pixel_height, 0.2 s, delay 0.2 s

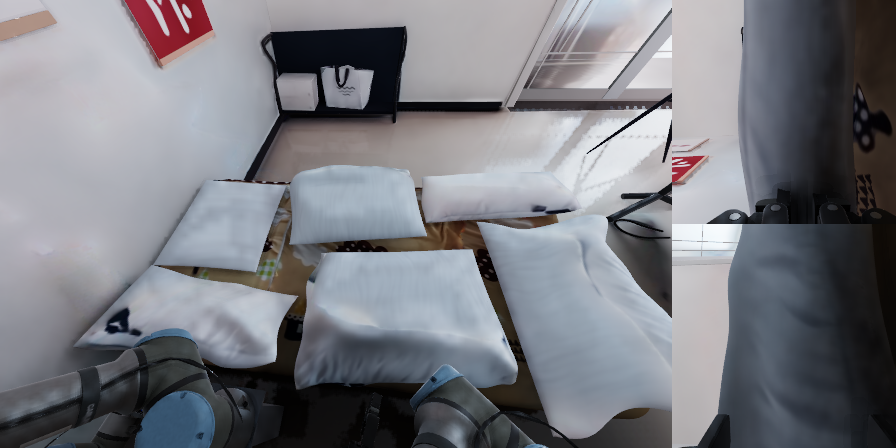R 71 788 34, 36 -4 93, 1 100 3, 87. L -559 777 161, 22 9 97, -2 100 -8, 15. Camera 907, -4 78 63, 100 5 0

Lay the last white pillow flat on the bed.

R377393119500500500501 L173345124498500501486
